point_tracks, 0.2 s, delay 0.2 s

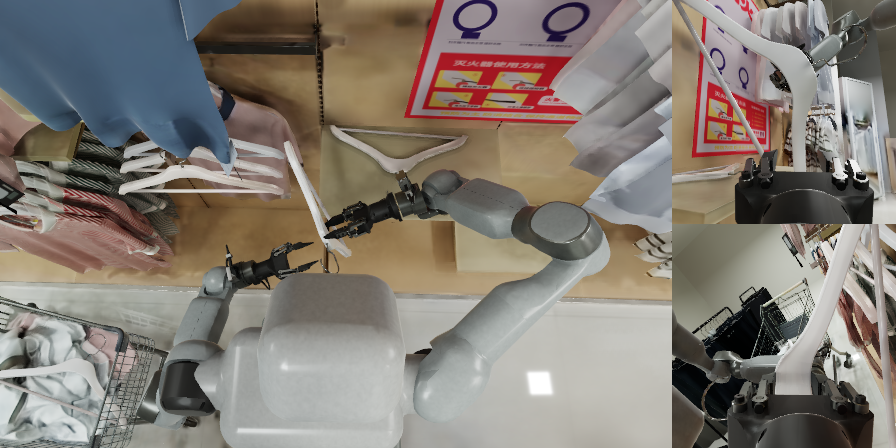R -25 18 1142, -92 34 17, -8 -60 80, 45. L -67 81 1272, 93 -33 -16, 27 91 -30, 55. Camera 1312, -1 -34 -94
0: (370.7, 214.7, 1.122)
1: (327.0, 239.1, 1.116)
2: (325.5, 223.3, 1.168)
10: (273.8, 266.3, 1.291)
11: (315.8, 265.2, 1.260)
12: (309.0, 240.5, 1.283)

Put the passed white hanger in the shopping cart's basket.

0: (369.8, 214.1, 1.120)
1: (325.4, 232.8, 1.131)
2: (324.9, 227.9, 1.147)
10: (273.8, 266.3, 1.291)
11: (315.8, 265.2, 1.260)
12: (308.9, 240.4, 1.283)
